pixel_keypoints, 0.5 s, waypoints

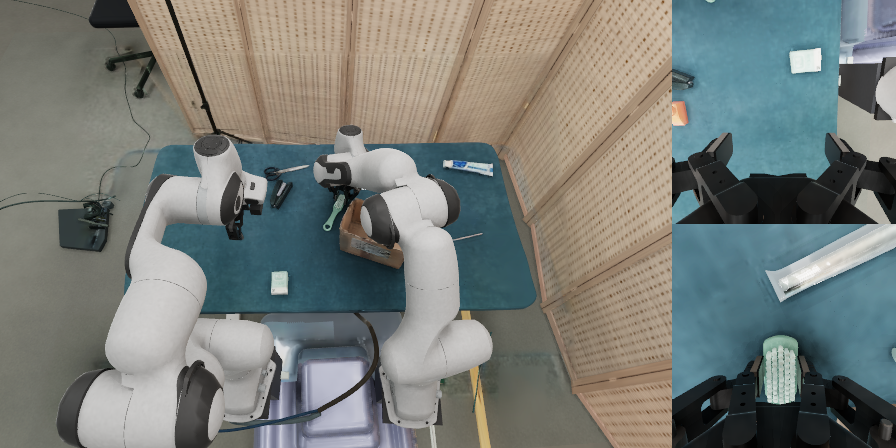R 20 -96 1438, -7 59 81, 91 38 -19, 30. L -257 -4 1051, -3 47 88, -6 88 -47, 85. Camera 1241, 2 -48 -88

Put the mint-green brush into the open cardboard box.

R509394402504429409509433413
